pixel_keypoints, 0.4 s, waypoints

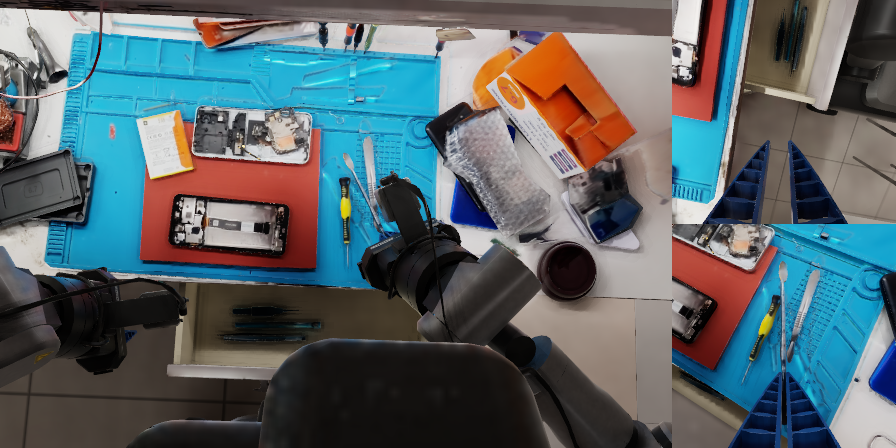R 69 20 1070, -28 -25 93, 90 -41 16, 4. L -272 130 1046, 21 14 97, 18 97 -18, 18. Camera 1120, 0 -17 -99

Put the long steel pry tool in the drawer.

R577634490533603491544588490 L245647500295674500291625500
